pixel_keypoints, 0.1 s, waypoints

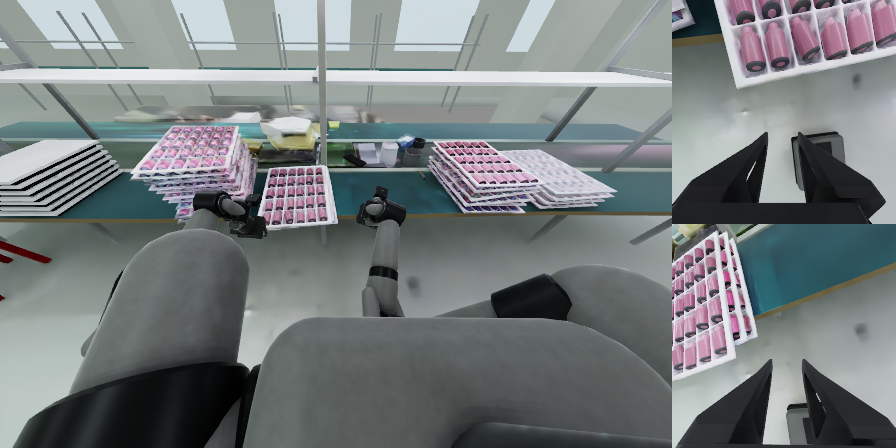R 117 -22 730, -9 2 100, 94 34 8, 35. L -272 34 676, 10 34 94, 99 5 -12, 36. Base. Camera 672, 0 -70 -72

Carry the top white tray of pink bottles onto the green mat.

R531487496515486496531494497 L402494502426512505415510501 B500500500
